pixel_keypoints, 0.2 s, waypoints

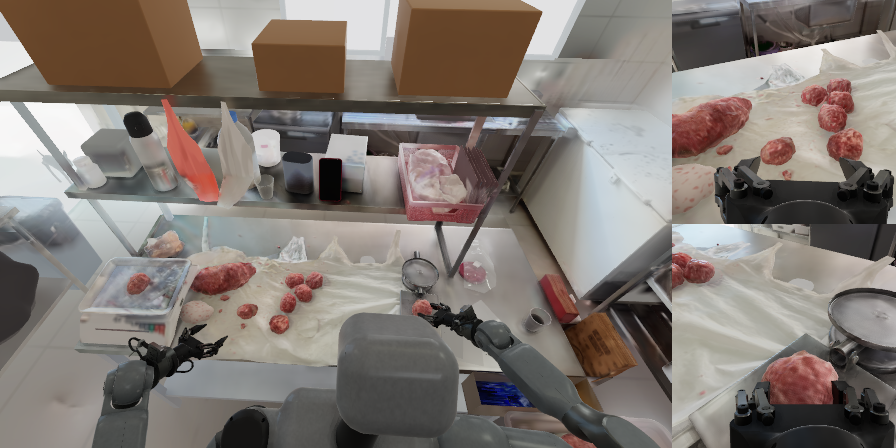R 338 336 1185, -49 -2 87, 79 -43 43, 61. L -394 351 984, 35 -13 93, 90 33 -30, 89. Camera 1145, 1 -70 -72

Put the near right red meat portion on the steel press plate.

R608641505578635507590620502
